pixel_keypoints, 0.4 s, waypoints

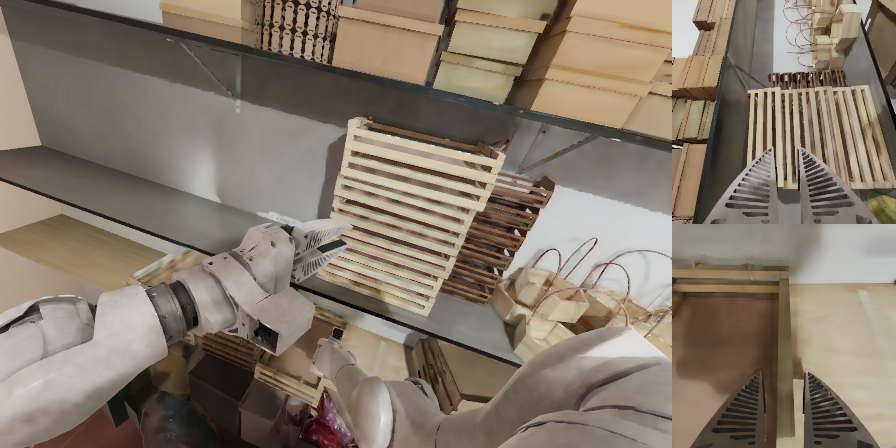R -19 502 997, 1 47 88, 93 31 -18, 52. L 7 20 439, 66 -26 71, -20 85 50, 28. Base. Head -29 31. Camera 925, 20 -86 -46

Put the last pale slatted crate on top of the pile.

R494701501490700497500706503 L444560493500535493506502498 B500500499 E500499
